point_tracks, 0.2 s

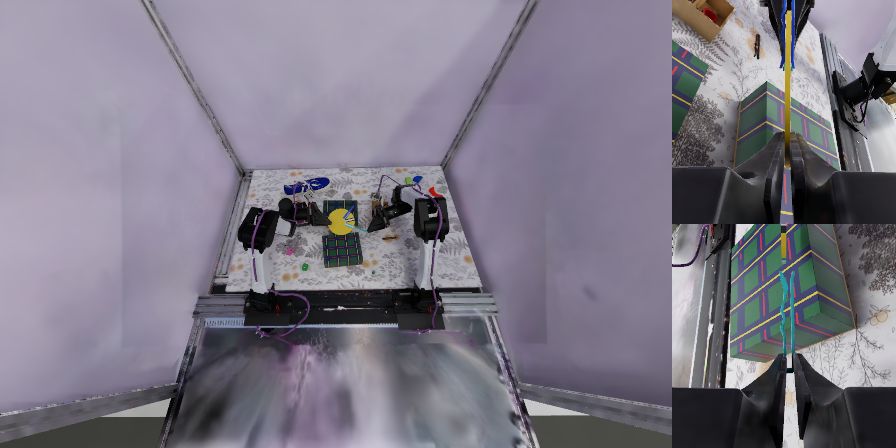R 150 22 989, -93 36 11, 2 -26 97, 7. L -31 -13 980, 100 -3 -2, -1 24 -97, 3. Camera 958, -2 -50 -86
0: (394.9, 219.2, 0.975)
1: (369.7, 229.8, 0.975)
2: (368.9, 228.1, 1.002)
10: (302.1, 221.9, 0.982)
11: (328.9, 221.7, 0.968)
12: (329.1, 220.5, 0.991)

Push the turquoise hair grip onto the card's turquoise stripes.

0: (395.0, 218.8, 0.974)
1: (369.7, 229.1, 0.978)
2: (369.1, 227.8, 0.997)
10: (302.1, 221.8, 0.982)
11: (328.9, 221.3, 0.970)
12: (329.1, 220.3, 0.989)
